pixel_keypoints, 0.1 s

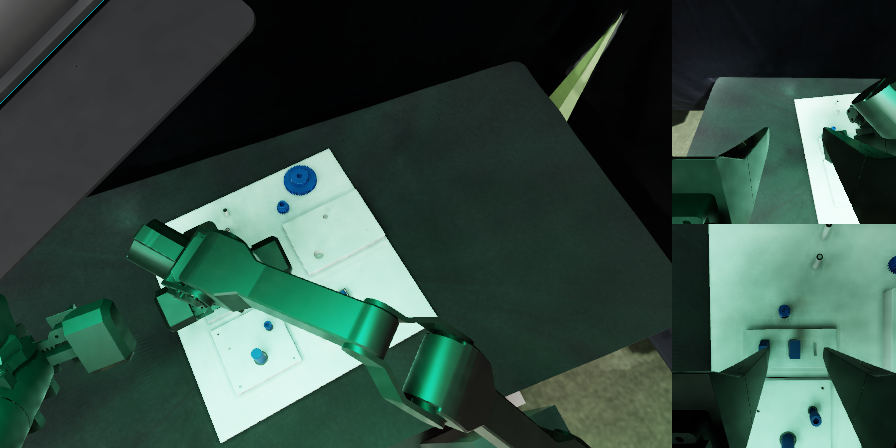R -166 94 726, -13 14 98, 88 -43 18, 50. L -303 105 485, -25 -35 90, 93 -34 13, 50. Camera 757, -2 -43 -90

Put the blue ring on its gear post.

R390580507374599505418567506 L167768500244632499180667500
